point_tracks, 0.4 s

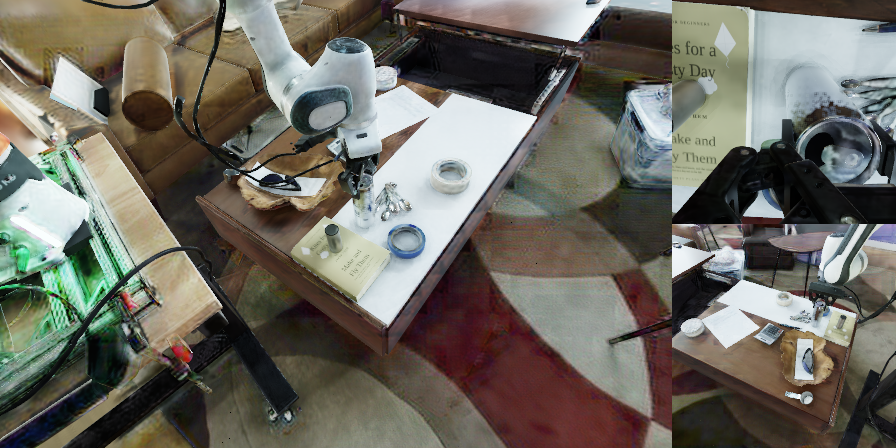R 64 -89 839, 13 61 78, 58 -69 44, 54. Camera 746, -12 -61 -79
0: (358.6, 149.4, 0.745)
1: (353.8, 197.6, 0.823)
2: (370.3, 178.0, 0.855)

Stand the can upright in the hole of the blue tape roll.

0: (355.5, 118.9, 0.681)
1: (350.6, 174.2, 0.759)
2: (368.5, 154.1, 0.792)
